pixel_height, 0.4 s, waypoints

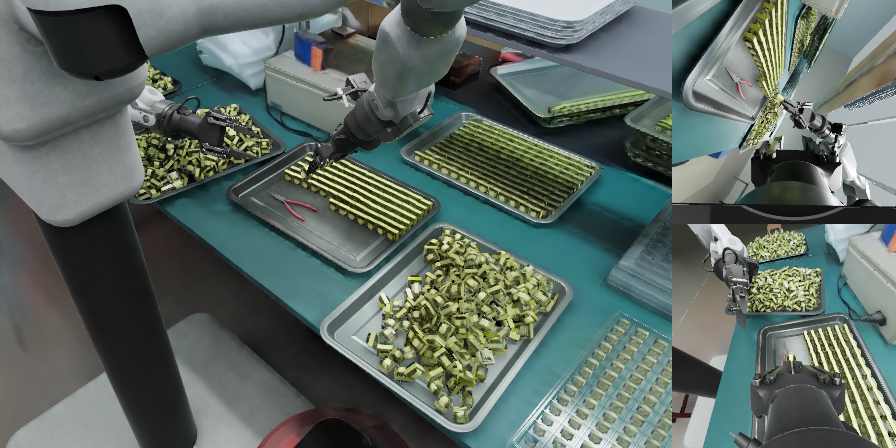R -53 663 933, -53 77 36, 70 15 70, 6. L -157 600 926, 90 5 -44, 25 -88 40, 39. Camera 764, 0 65 76, 100 0 0

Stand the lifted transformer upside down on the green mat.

R301166136530521562494 L266150161500500500499
